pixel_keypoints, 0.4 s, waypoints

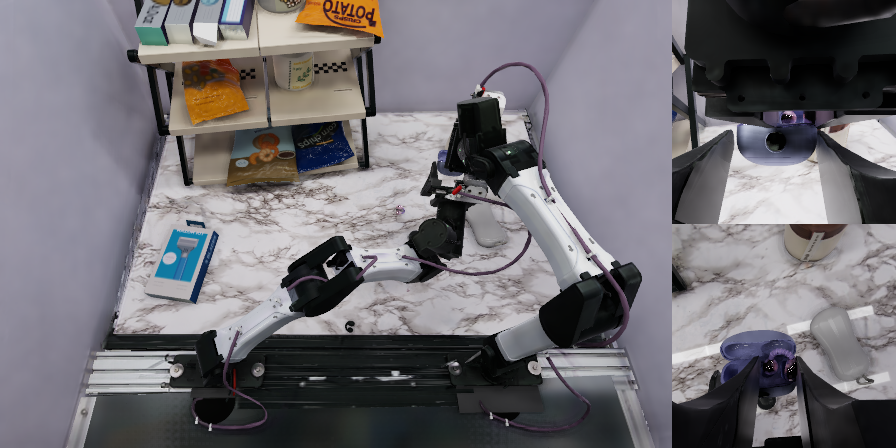R 274 -146 899, 15 -36 92, 98 16 -9, 28. L 253 -121 905, 15 -98 16, 99 14 -3, 63. Camera 959, 1 -50 -86

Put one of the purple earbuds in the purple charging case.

R634420500611398502641404500 L610497500625419501605416499
